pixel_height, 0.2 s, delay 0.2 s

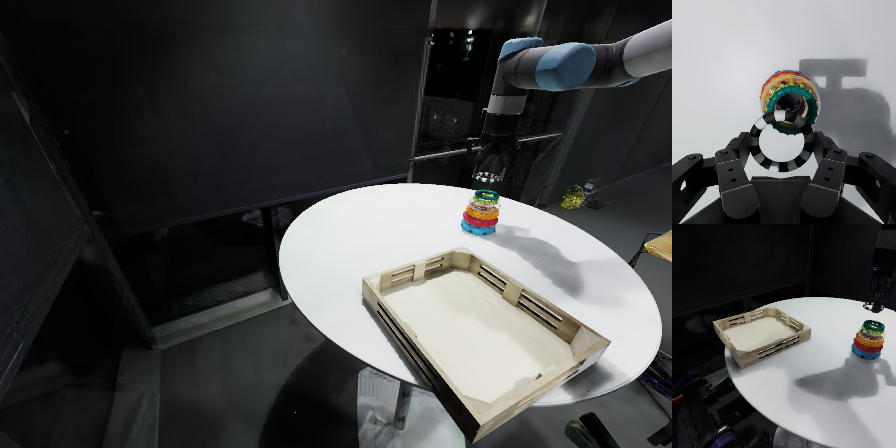R 410 245 705, 0 100 0, 91 0 -42, 57. Camera 430, -1 49 87, 100 2 0

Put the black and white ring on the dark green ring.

R490181160500500500460
